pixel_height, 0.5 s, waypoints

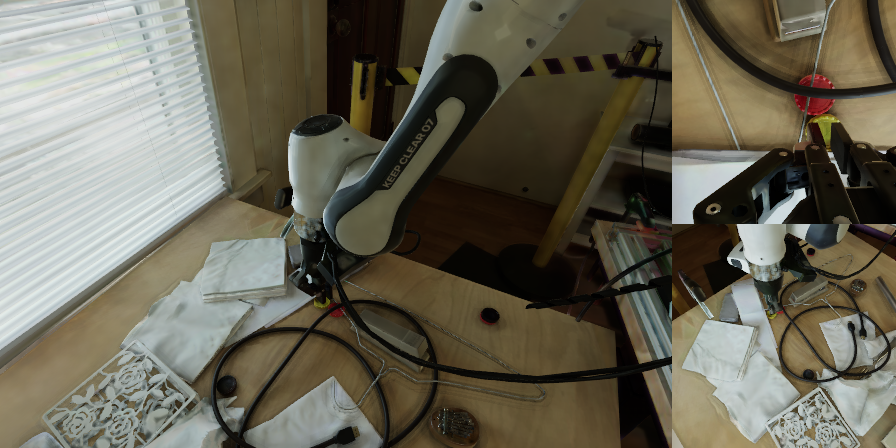R -15 572 479, 2 100 -1, -76 1 -65, 14. Camera 600, 1 64 77, 100 -1 0

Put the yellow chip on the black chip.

R322297019501502502501
